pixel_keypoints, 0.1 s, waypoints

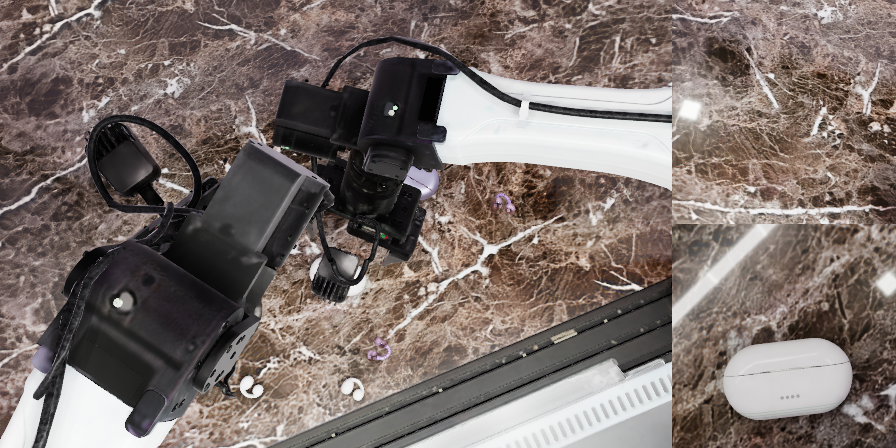R 17 20 695, -17 55 82, -93 -37 6, 82. L -127 -4 540, -29 -29 91, 78 -62 5, 40. Camera 753, 0 -19 -98

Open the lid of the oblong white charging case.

R529452526554569522467521523 L371567499385459499326528498
